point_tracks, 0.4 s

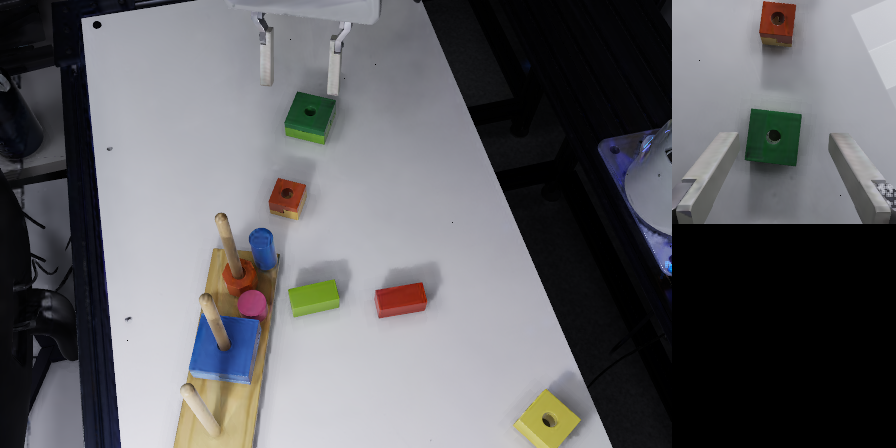R -49 -195 939, -6 78 62, -99 -14 9, 77. Camera 815, 0 -49 -87
0: (302.7, -6.3, 0.865)
1: (335.4, 85.2, 0.935)
2: (265.6, 76.4, 0.944)

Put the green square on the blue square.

0: (318.1, 2.9, 0.891)
1: (344.2, 94.1, 0.959)
2: (276.9, 79.1, 0.972)
